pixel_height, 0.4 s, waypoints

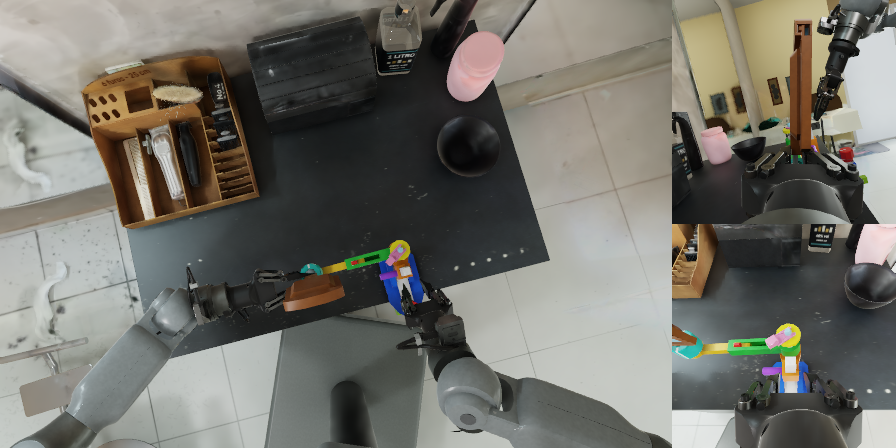R 166 997 -8, -14 84 52, 97 0 26, 36. L -45 1004 5, 97 1 25, 24 22 -94, 17. Camera 1150, 1 99 12, 100 -1 0

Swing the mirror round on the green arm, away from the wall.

R418293186501500500499 L311278152502500499485
